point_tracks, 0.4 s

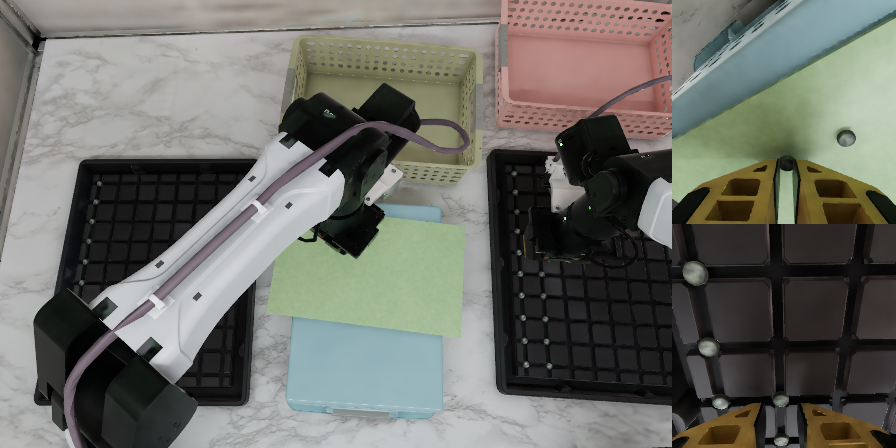R 304 39 678, 1 32 95, 100 4 -3, 18. L 3 14 618, 1 33 95, 79 58 -21, 7. Camera 694, -1 -32 -95
0: (585.5, 224.1, 0.565)
1: (531.6, 250.2, 0.679)
2: (557.9, 251.4, 0.678)
10: (338.0, 200.7, 0.505)
11: (346.4, 240.6, 0.615)
12: (330.3, 228.5, 0.621)

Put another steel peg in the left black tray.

0: (603.4, 222.4, 0.533)
1: (543.7, 247.1, 0.648)
2: (571.4, 248.4, 0.647)
10: (279.6, 197.2, 0.466)
11: (299.5, 237.9, 0.578)
12: (284.5, 228.8, 0.582)
